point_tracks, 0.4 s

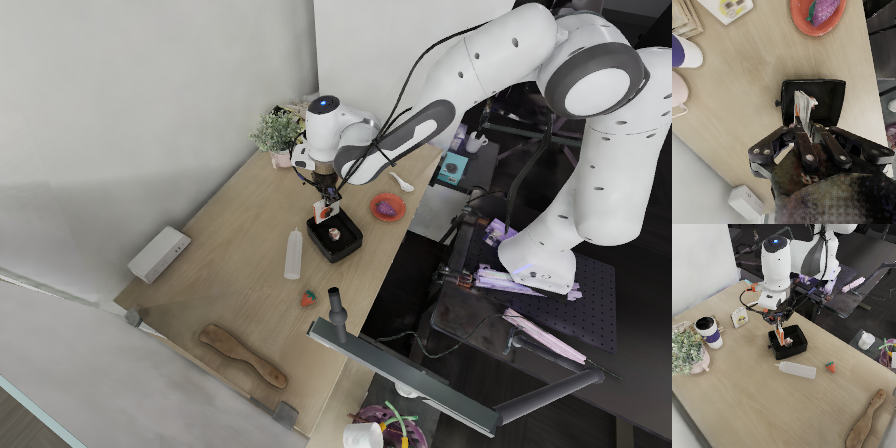R -30 -72 890, -1 53 85, 56 70 -44, 14. Camera 887, 0 -53 -85
0: (325.7, 175.6, 0.788)
1: (323.7, 197.6, 0.897)
2: (329.6, 204.8, 0.882)

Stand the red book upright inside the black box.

0: (325.0, 188.4, 0.837)
1: (324.5, 209.3, 0.944)
2: (327.8, 213.4, 0.935)
